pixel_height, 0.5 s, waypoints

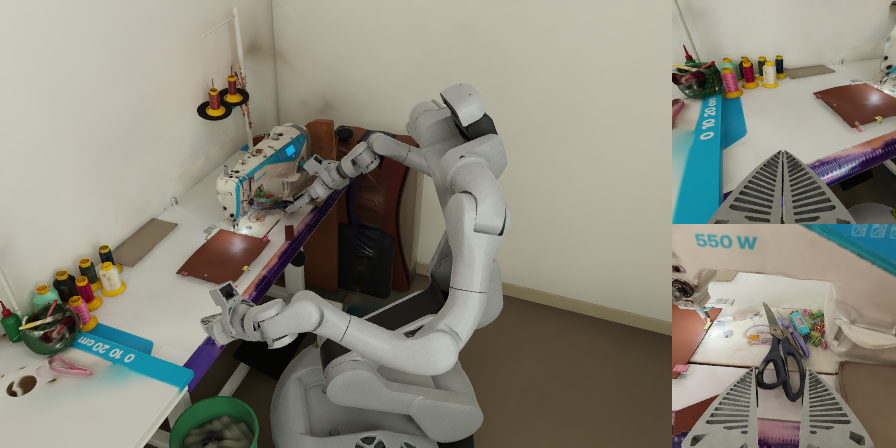R -149 1006 1593, -71 67 23, 30 0 95, 63. L -327 963 973, -61 56 56, 68 0 73, 0. Base. Camera 1057, 0 56 83, 100 0 0

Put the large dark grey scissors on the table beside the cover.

R297215055500454500459 L205322093 B500500500
